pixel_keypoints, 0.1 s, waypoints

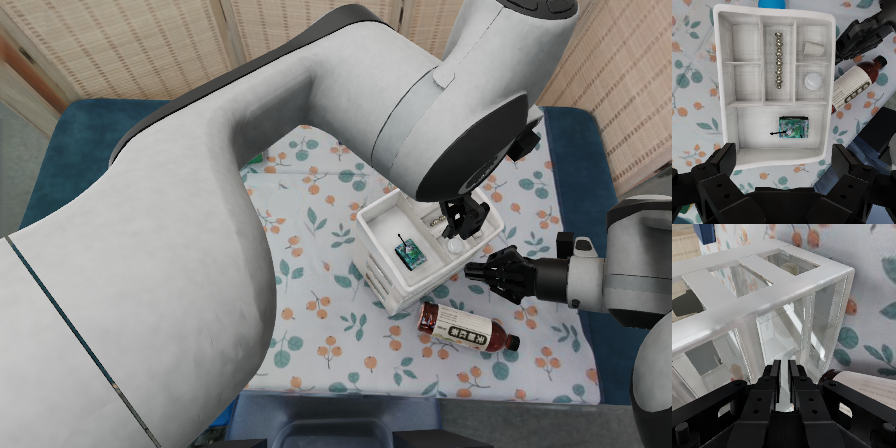R 267 91 752, -81 -4 58, 33 80 51, 8. L 134 -24 567, 0 42 91, 54 76 -35, 85. Camera 845, -1 -40 -91

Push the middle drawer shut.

R703578523634563522636576518 L613408491615521492568435494
